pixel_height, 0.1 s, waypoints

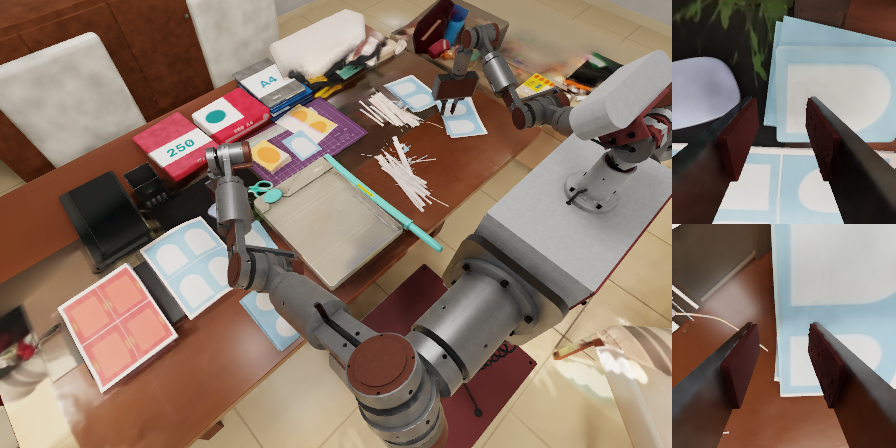R 449 989 1169, 2 100 -1, 99 -2 14, 33. L -301 982 628, 0 100 1, 72 0 -70, 32. Camera 1043, 0 84 54, 100 -1 0

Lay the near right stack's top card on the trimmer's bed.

R444117024500499500501 L239224060499500500501
